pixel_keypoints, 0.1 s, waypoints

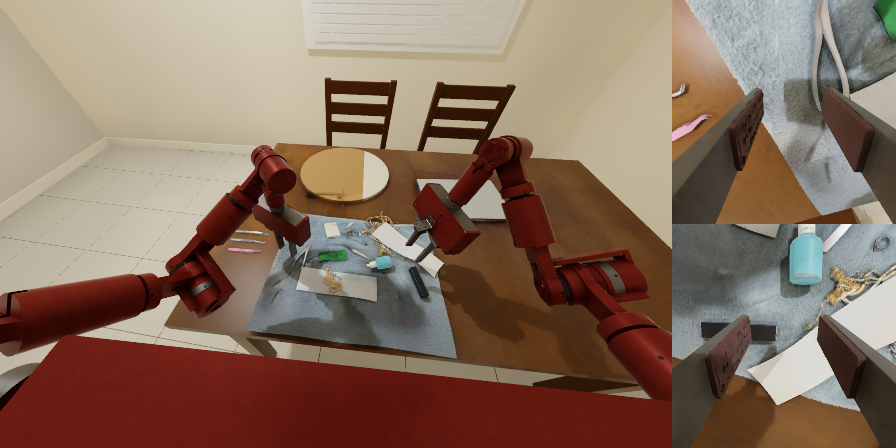R 217 73 627, -25 68 69, -23 -73 64, 48. L -143 72 675, -1 67 75, 82 43 -37, 42. Base. Head 6 49. Camera 616, 0 -66 -75

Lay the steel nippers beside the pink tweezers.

R603495501585557495573523504 L454501503470547505450533501 B500500500 E500500
